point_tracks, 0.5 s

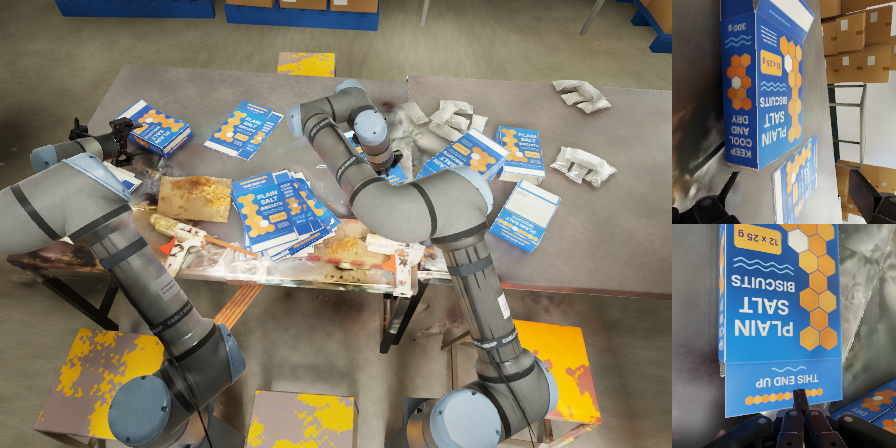R 157 -160 1245, 25 25 94, 86 -50 -9, 0. L -626 -275 1276, 40 -38 83, 25 -83 -50, 88. Camera 1037, 2 -56 -83
0: (380.6, 157.4, 1.132)
1: (383.2, 174.6, 1.246)
2: (388.9, 171.3, 1.244)
10: (108.6, 146.5, 1.176)
11: (141.5, 122.4, 1.250)
12: (141.4, 153.8, 1.303)

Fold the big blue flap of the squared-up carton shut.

0: (381.3, 159.4, 1.140)
1: (384.2, 176.7, 1.253)
2: (389.7, 173.4, 1.251)
10: (108.6, 146.4, 1.176)
11: (141.5, 122.3, 1.250)
12: (141.4, 153.7, 1.303)
